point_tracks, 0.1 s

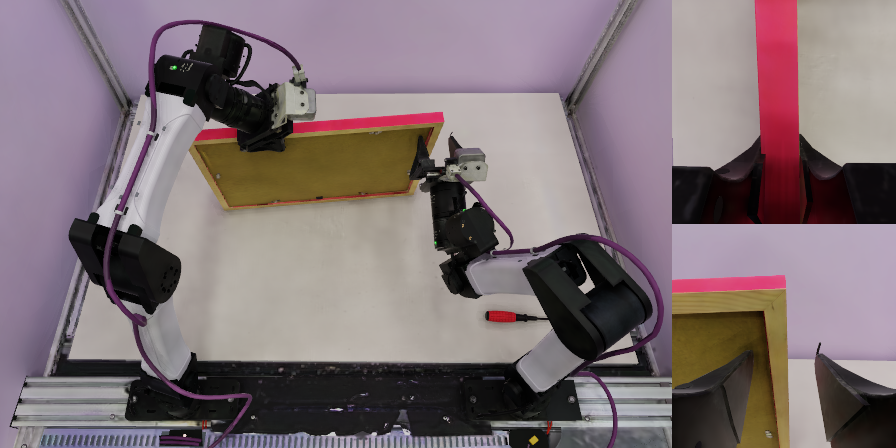R 179 -146 887, -6 -99 15, 100 -5 5, 50. L -95 -147 868, 66 17 73, 7 96 -27, 19. Camera 968, -1 -50 -86
0: (442.6, 208.4, 0.869)
1: (417.2, 143.1, 0.886)
2: (455.9, 141.5, 0.889)
10: (224.8, 117.8, 0.780)
11: (281.7, 150.2, 0.863)
12: (281.0, 129.8, 0.873)

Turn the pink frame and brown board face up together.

0: (447.0, 218.4, 0.871)
1: (420.2, 155.2, 0.899)
2: (458.8, 152.9, 0.900)
10: (225.0, 118.6, 0.778)
11: (283.0, 146.0, 0.861)
12: (282.5, 135.5, 0.867)
